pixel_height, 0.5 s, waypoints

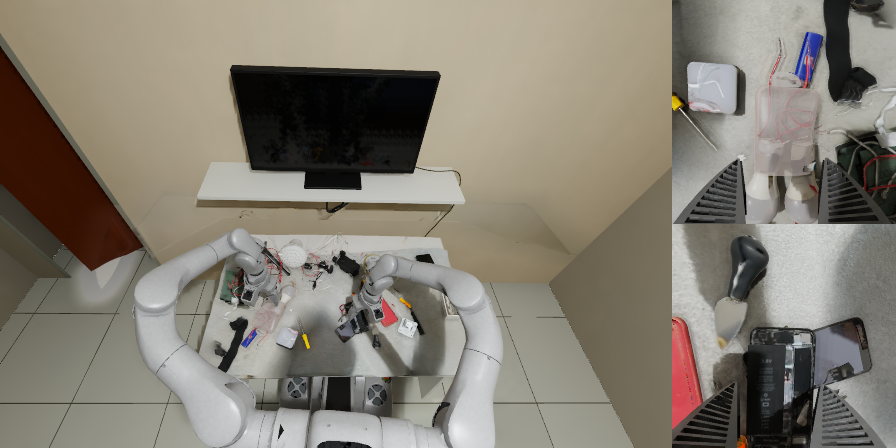R 133 1206 562, -12 99 5, -94 -10 -34, 72. L -233 1110 577, 2 100 6, -96 0 28, 75. Camera 1247, 2 75 66, 100 -3 0

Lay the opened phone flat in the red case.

R357317034500500498501 L267300137500500500501
